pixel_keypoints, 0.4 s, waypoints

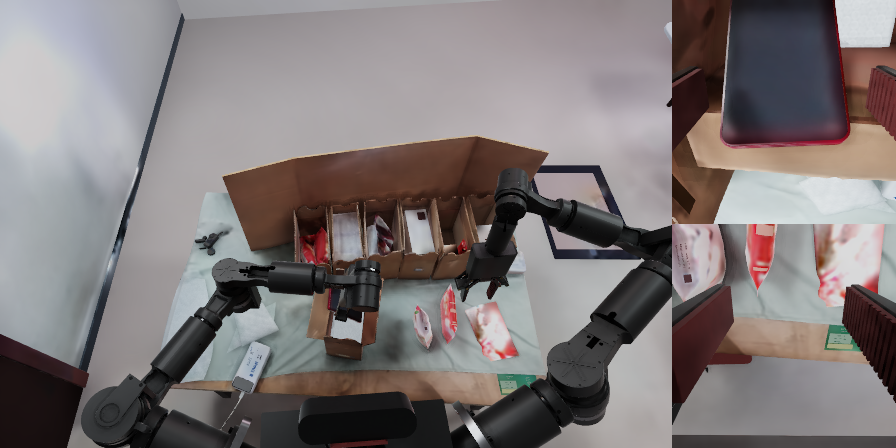R 380 195 1095, 7 63 77, 100 -9 -2, 63. L 14 231 1222, -16 37 91, -19 90 -40, 84. Camera 1300, -3 -55 -84

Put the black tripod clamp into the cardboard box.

R648571500622609500655605500 L501581435494628436499571444
